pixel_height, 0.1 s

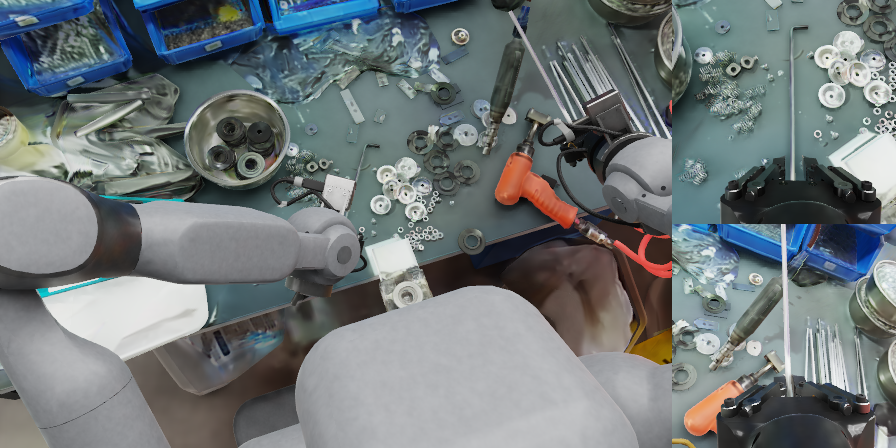R 362 916 468, 3 78 63, 86 -34 38, 6. L 5 1047 325, 9 94 33, 97 -1 -26, 18. Camera 1076, 0 95 32, 100 0 0

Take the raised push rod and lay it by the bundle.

R596123142500519493494 L338238029500500501501
